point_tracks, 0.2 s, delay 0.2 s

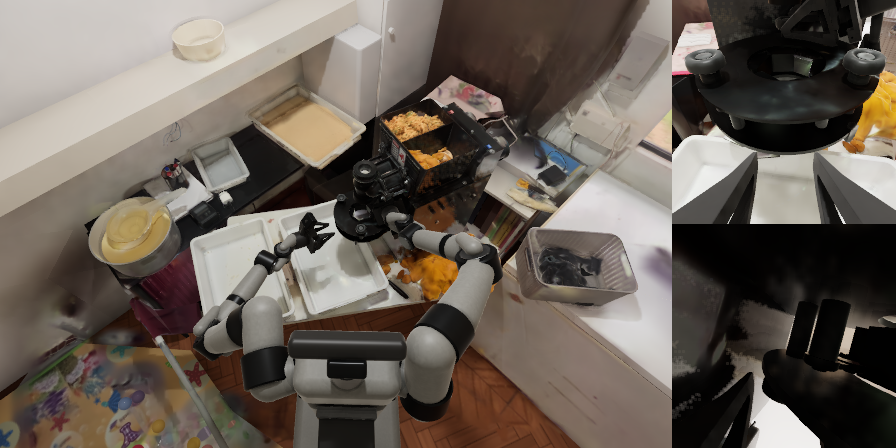R 170 -85 1263, -8 -54 84, -92 36 14, 41. L -24 21 1253, 86 -28 43, 48 73 -49, 39. Camera 1324, -2 -54 -84
0: (392.1, 217.8, 1.163)
1: (393.1, 196.5, 1.259)
2: (376.7, 203.0, 1.268)
10: (297.7, 240.3, 1.201)
11: (333.1, 236.4, 1.238)
12: (325.0, 223.8, 1.267)

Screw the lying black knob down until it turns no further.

0: (394.1, 216.4, 1.161)
1: (390.4, 195.9, 1.259)
2: (378.3, 202.0, 1.264)
10: (297.7, 240.3, 1.201)
11: (333.2, 236.5, 1.238)
12: (325.0, 223.7, 1.267)
